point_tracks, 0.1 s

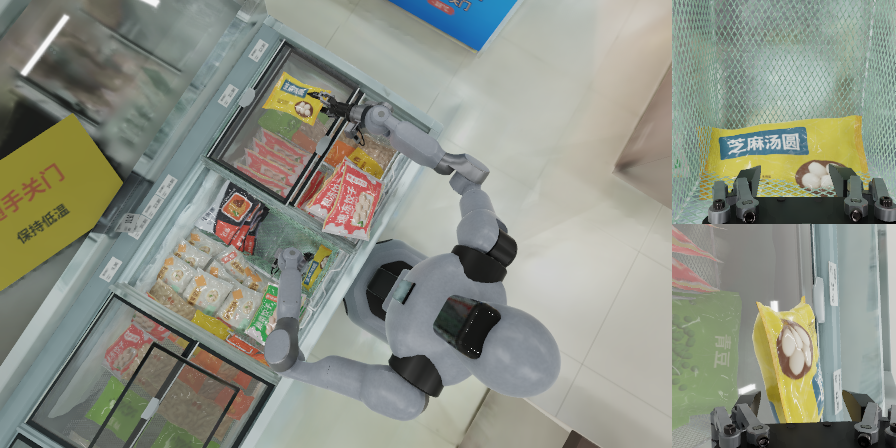R -89 -470 1255, -82 -40 42, -30 -32 -90, 75. L -122 185 1492, 15 16 98, 47 -88 7, 63. Camera 1627, 2 -10 -99
0: (338.3, 108.6, 1.204)
1: (317.0, 108.6, 1.297)
2: (307.8, 92.2, 1.212)
10: (302.4, 263.7, 1.375)
11: (313.3, 256.7, 1.495)
12: (304.6, 272.8, 1.489)

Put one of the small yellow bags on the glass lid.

0: (339.2, 109.3, 1.208)
1: (318.3, 109.7, 1.303)
2: (308.6, 92.8, 1.215)
10: (303.4, 264.2, 1.390)
11: (314.2, 257.1, 1.510)
12: (305.4, 273.5, 1.504)
